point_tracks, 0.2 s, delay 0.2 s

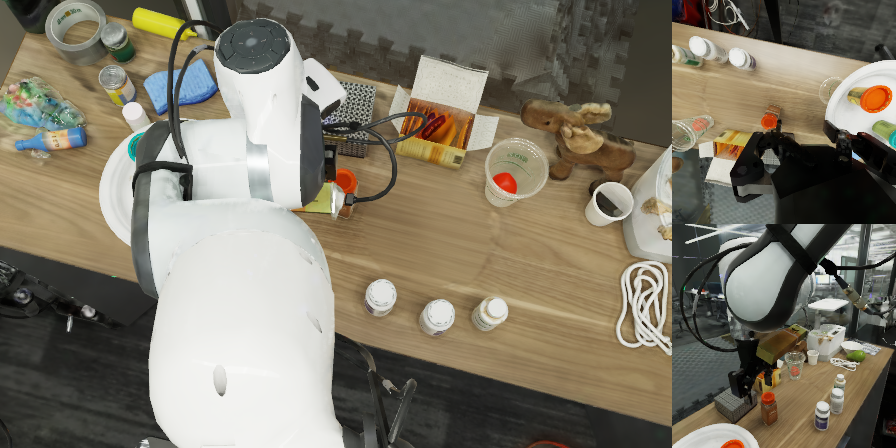R -66 -62 954, 3 31 95, -100 -8 5, 69. Camera 1082, 0 -30 -96
0: (279.1, 143.4, 0.840)
1: (320.2, 182.0, 0.952)
2: (256.4, 177.2, 0.956)

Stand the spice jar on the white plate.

0: (320.3, 133.5, 0.861)
1: (353.9, 171.9, 0.975)
2: (291.1, 166.9, 0.977)
